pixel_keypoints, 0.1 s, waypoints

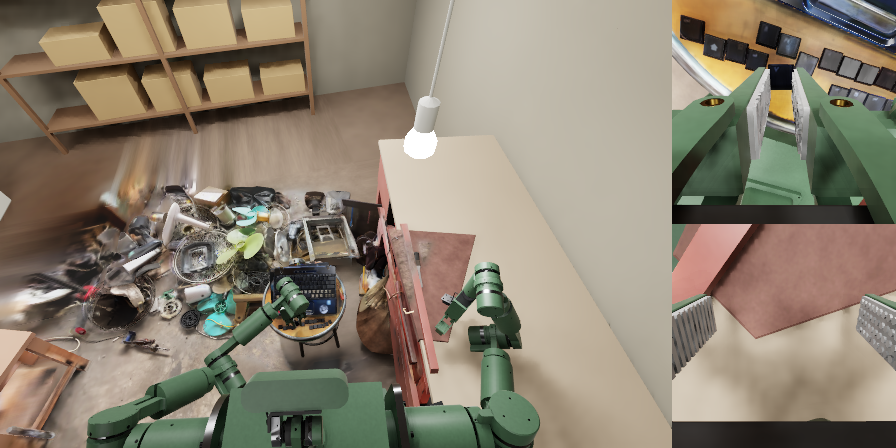R 367 327 1019, 0 62 78, 72 -54 43, 85. L -162 415 1284, 2 63 78, 92 -31 22, 15. Camera 1307, -2 -63 -78

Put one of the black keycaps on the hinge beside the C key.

L458631500464646498459650501
